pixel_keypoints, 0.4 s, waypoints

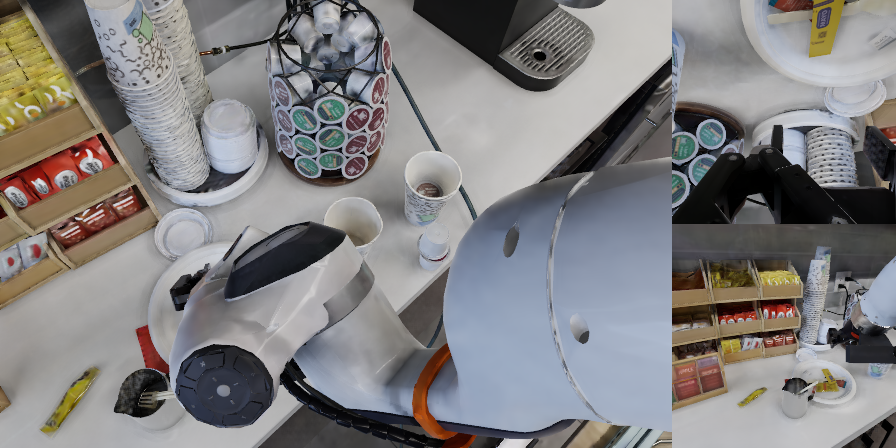R -137 57 698, -17 -17 97, -97 22 -13, 63. Camera 805, 0 -45 -89

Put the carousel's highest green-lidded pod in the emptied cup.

R477524450498440432437454440
